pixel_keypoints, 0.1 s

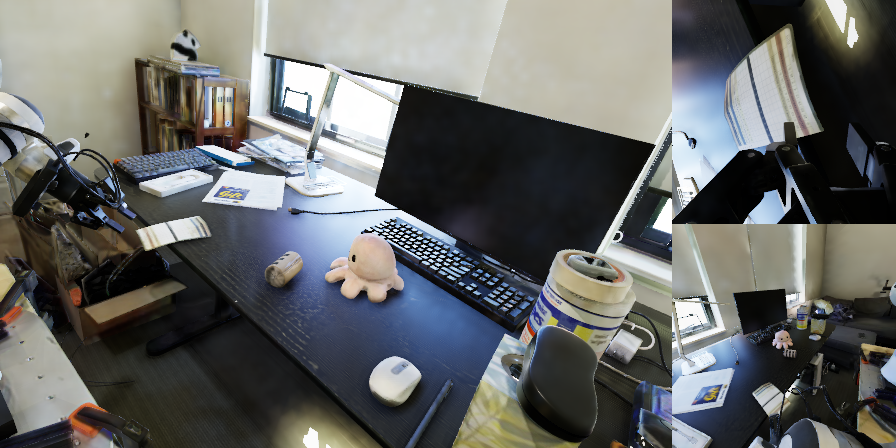R -499 -5 877, 71 60 37, -70 67 25, 43. Camera 459, 15 -89 -42

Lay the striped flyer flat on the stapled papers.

R241449502297484503285508502
